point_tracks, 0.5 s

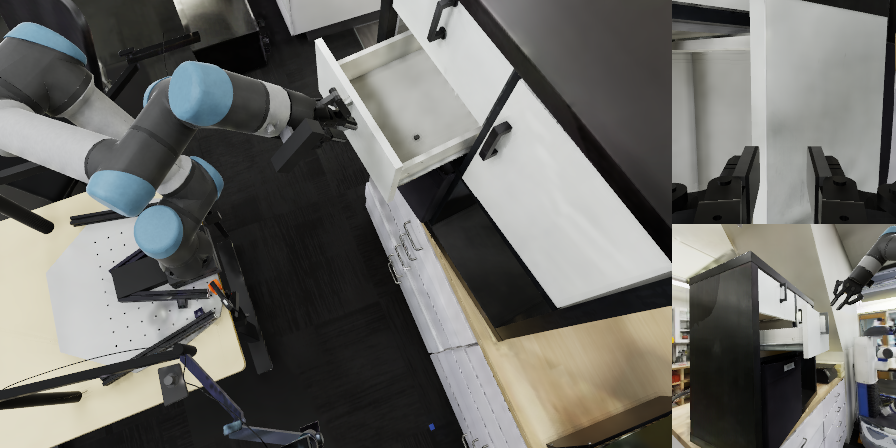R 12 -166 755, 67 0 75, -62 55 56, 24. Camera 1231, -1 -33 -94
0: (291.9, 116.6, 0.665)
1: (350.8, 120.6, 0.742)
2: (334.9, 137.5, 0.767)

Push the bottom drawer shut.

0: (300.4, 133.7, 0.708)
1: (355.5, 133.1, 0.784)
2: (340.8, 148.8, 0.810)
